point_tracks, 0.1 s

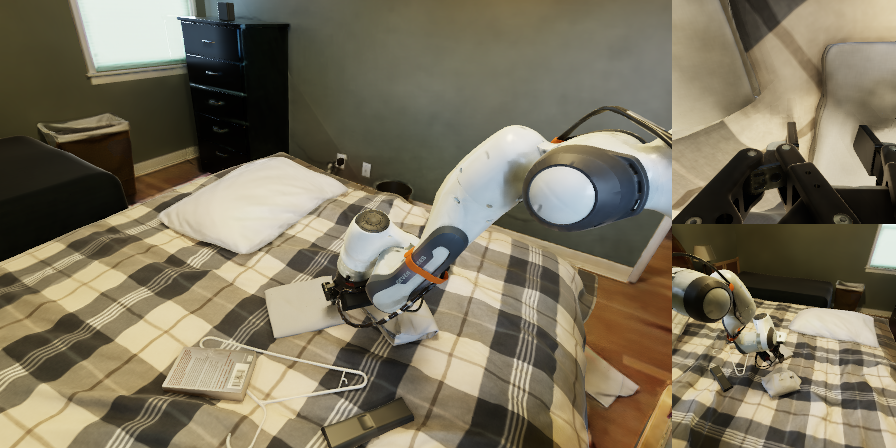R 16 209 1005, -18 64 75, -94 13 -33, 46. Camera 724, 6 -85 -52
0: (350.7, 276.7, 0.915)
1: (352.8, 297.3, 1.016)
2: (330.4, 302.0, 0.994)

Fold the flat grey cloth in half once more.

0: (351.2, 276.1, 0.912)
1: (346.5, 298.3, 1.006)
2: (337.9, 300.1, 0.998)
